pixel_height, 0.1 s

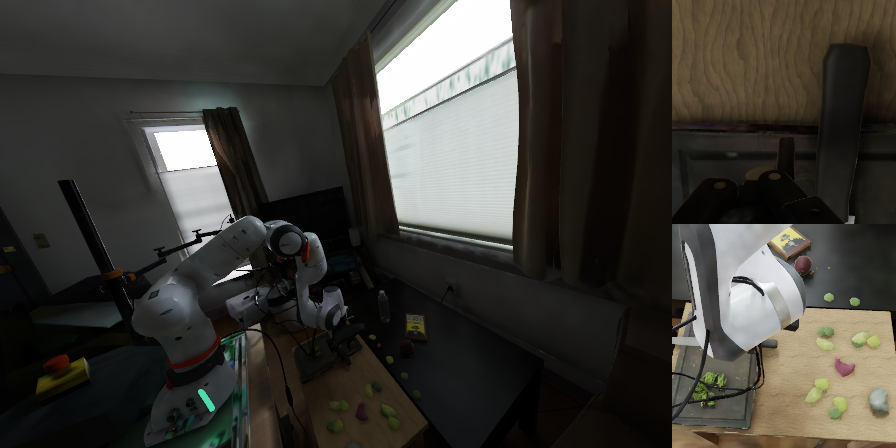R -110 806 751, -1 100 0, -90 -1 -43, 55. Camera 885, -4 22 97, 98 18 0

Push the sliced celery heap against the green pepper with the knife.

R344353056500500500499
